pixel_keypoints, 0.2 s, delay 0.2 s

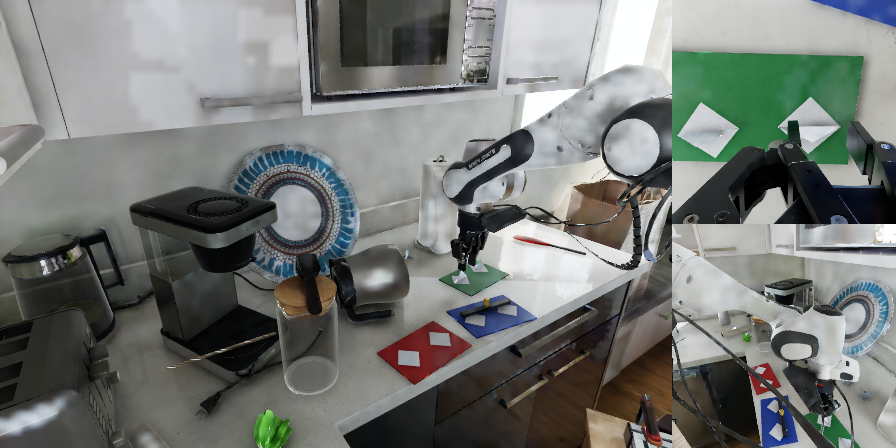R 364 112 1041, 3 92 40, -80 26 -54, 40. Camera 576, -3 -92 -38

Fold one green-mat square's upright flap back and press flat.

R632503510634558505622566509
